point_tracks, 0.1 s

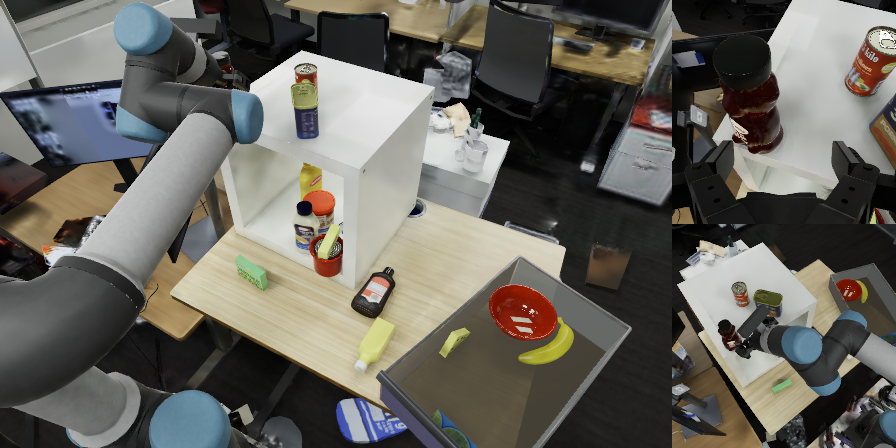R -229 -278 932, 20 2 98, 97 12 -20, 76. Camera 975, 0 -70 -71
0: (197.5, 69.7, 0.815)
1: (205.4, 89.0, 0.942)
2: (247.7, 92.0, 0.923)

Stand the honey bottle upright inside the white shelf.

0: (192.8, 71.6, 0.820)
1: (201.7, 90.3, 0.948)
2: (243.5, 93.6, 0.928)
